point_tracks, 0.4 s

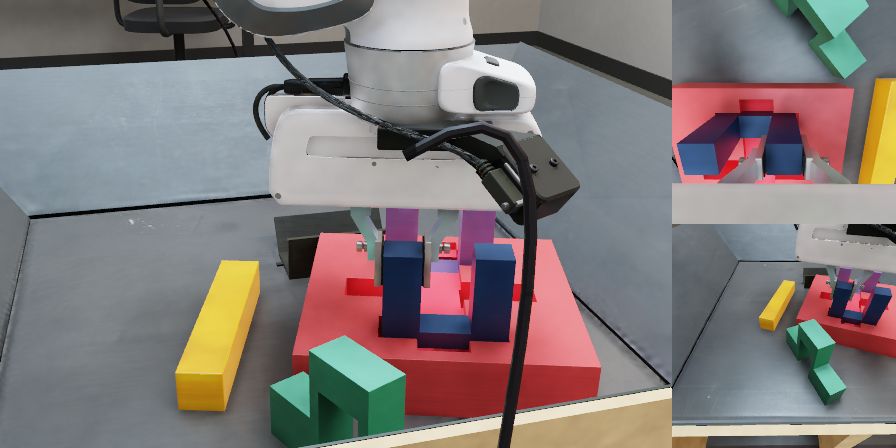R 52 35 652, 0 92 39, -100 -3 7, 30. Camera 390, 0 -92 -39
0: (407.1, 120.3, 0.604)
1: (434.4, 270.3, 0.650)
2: (370.5, 268.3, 0.653)

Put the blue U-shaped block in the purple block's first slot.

0: (405.3, 138.0, 0.609)
1: (413.3, 285.0, 0.656)
2: (387.8, 284.1, 0.657)
